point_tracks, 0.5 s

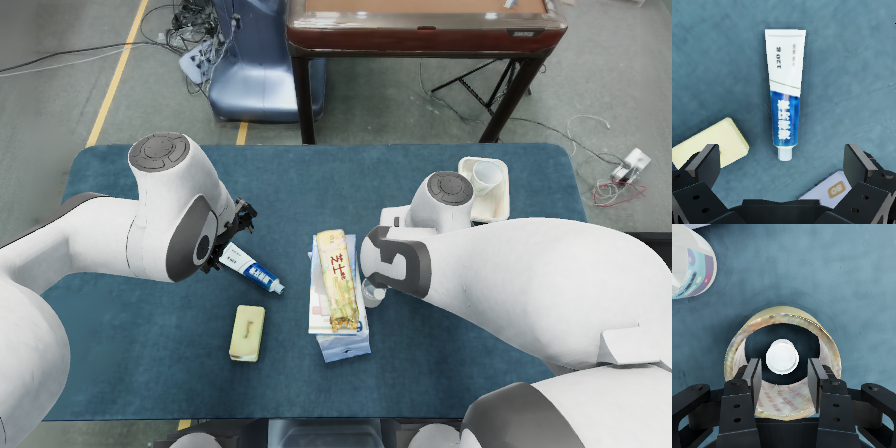R 172 76 836, 0 40 92, 10 -91 40, 34. L -205 47 719, 1 41 91, 56 -76 33, 85. Camera 875, 0 -40 -92
0: (420.4, 237.7, 0.726)
1: (409.0, 267.4, 0.826)
2: (409.5, 245.8, 0.847)
10: (215.3, 222.8, 0.609)
11: (250.7, 227.4, 0.736)
12: (216.5, 268.1, 0.701)

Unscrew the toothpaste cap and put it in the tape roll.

0: (439.5, 210.1, 0.624)
1: (423.7, 258.5, 0.714)
2: (424.2, 214.4, 0.753)
10: (215.4, 222.8, 0.609)
11: (250.7, 227.4, 0.736)
12: (216.5, 268.1, 0.701)
